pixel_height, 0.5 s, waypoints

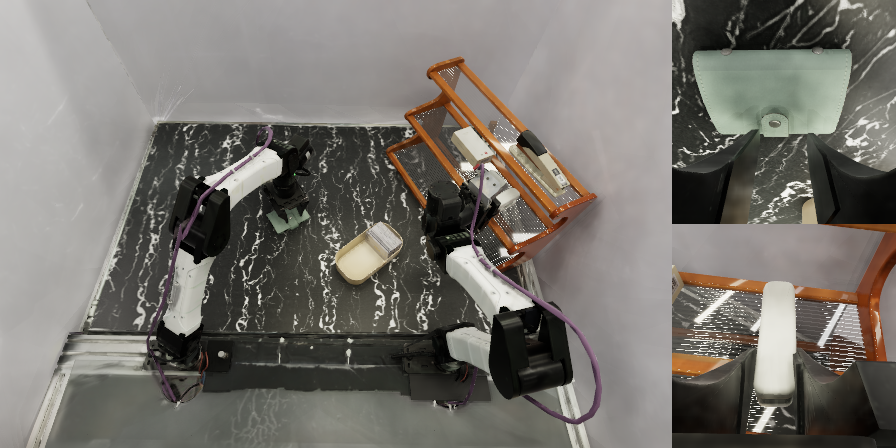R 365 721 477, 87 8 48, 49 -6 -87, 28. L -118 889 558, -9 99 13, 85 1 52, 37. Camera 931, 1 86 51, 100 -1 0

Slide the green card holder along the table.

R499196205506500499484 L291217030499500501499
